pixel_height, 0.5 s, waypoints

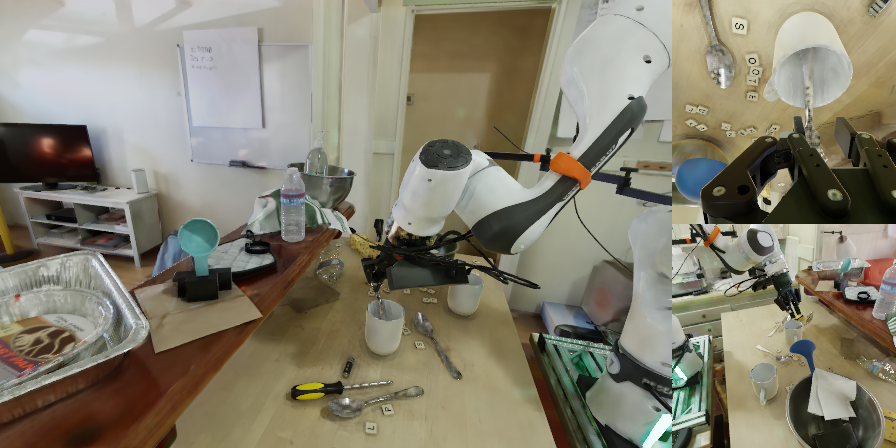R 118 361 612, -11 88 46, -98 -1 -21, 36. Camera 516, 1 34 94, 100 -3 0

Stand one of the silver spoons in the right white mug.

R414277179470498492499
